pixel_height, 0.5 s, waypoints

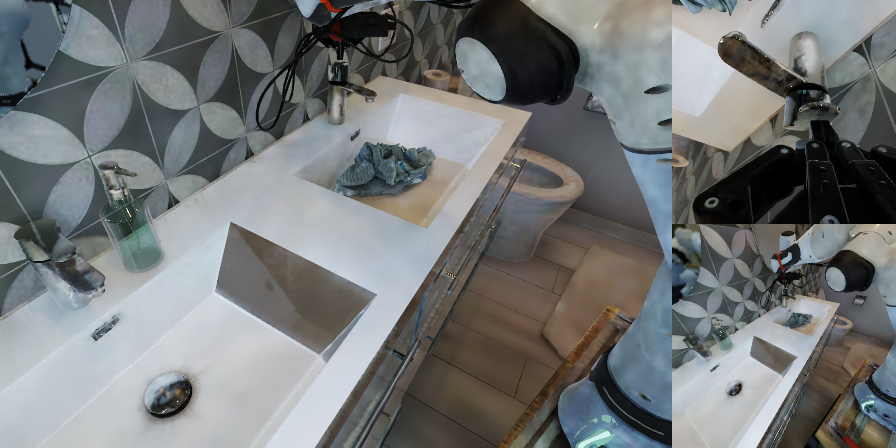R 14 318 982, -2 87 50, -100 1 -7, 0. Camera 518, 1 65 76, 100 -1 0

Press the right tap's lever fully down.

R340071166500502502500
